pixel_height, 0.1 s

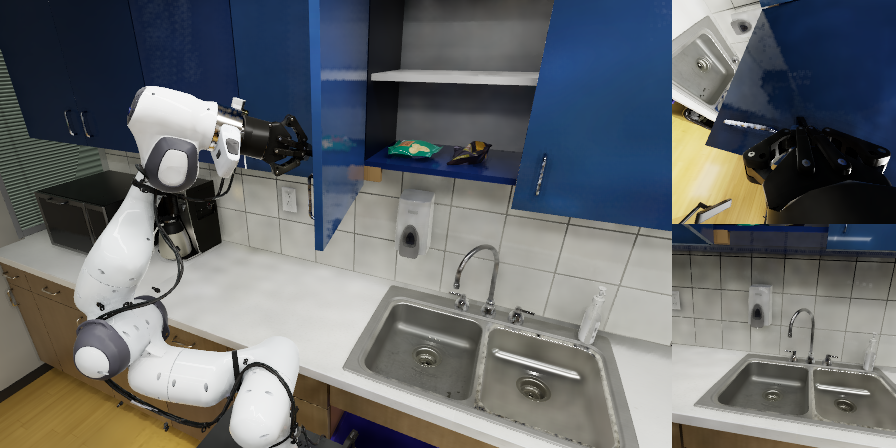R -44 201 799, 86 34 39, 30 -94 15, 0. Camera 962, 0 41 91, 100 0 0

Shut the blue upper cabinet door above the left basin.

R354156764500487501499
